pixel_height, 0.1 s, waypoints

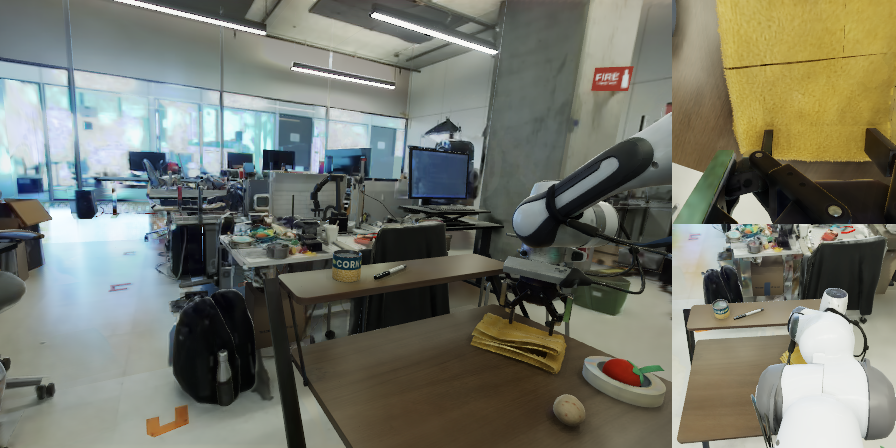R 482 355 723, 1 100 0, -78 0 62, 78. Camera 371, 1 17 98, 100 -5 0

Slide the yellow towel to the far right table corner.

R530327017500500500499
